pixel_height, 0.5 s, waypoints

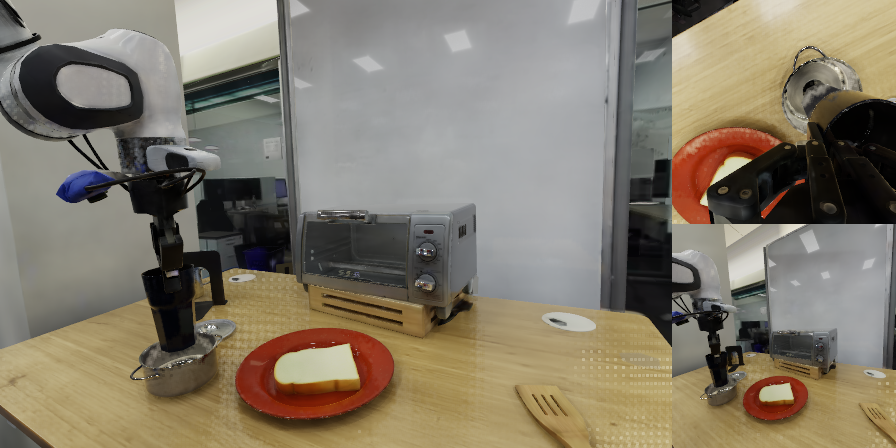R -263 146 499, -4 100 8, -55 -8 83, 5. Camera 326, -1 14 99, 100 6 0

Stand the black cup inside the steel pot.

R177311132499499501495
